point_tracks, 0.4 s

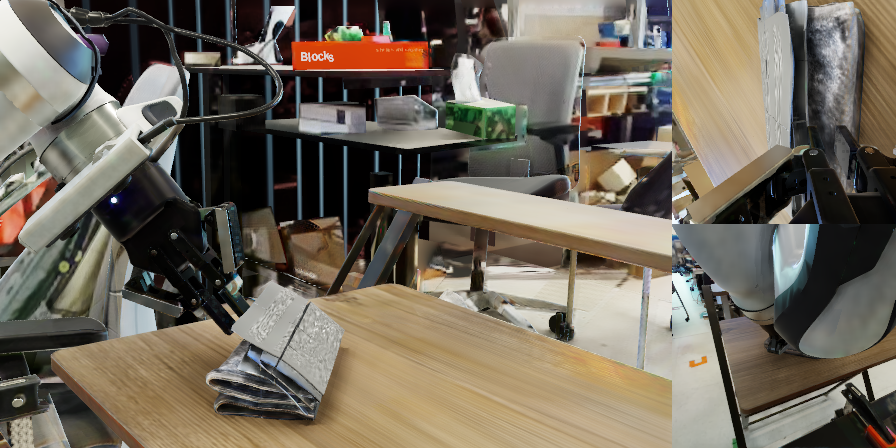R -94 84 772, 64 77 5, -75 61 25, 17. Camera 296, 0 -98 -20
0: (149.3, 215.3, 0.766)
1: (248.6, 303.1, 0.767)
2: (219.8, 326.5, 0.777)

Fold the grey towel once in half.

0: (147.8, 215.0, 0.765)
1: (248.5, 302.2, 0.765)
2: (215.5, 328.5, 0.776)
